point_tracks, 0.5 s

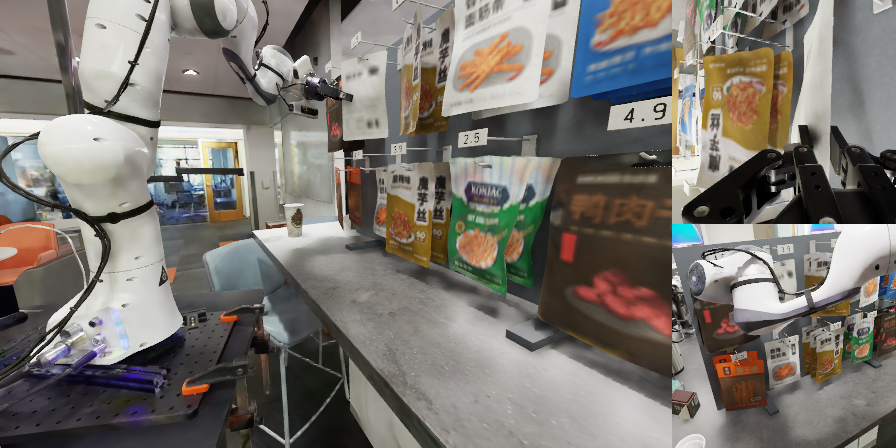R 47 -399 861, 80 44 -42, 53 -18 83, 19. Camera 291, -3 -98 -19
0: (321.5, 89.6, 0.911)
1: (347.8, 97.0, 0.844)
2: (353.7, 99.5, 0.877)

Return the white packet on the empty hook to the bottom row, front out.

0: (321.1, 89.2, 0.909)
1: (344.0, 95.4, 0.826)
2: (356.3, 100.7, 0.892)
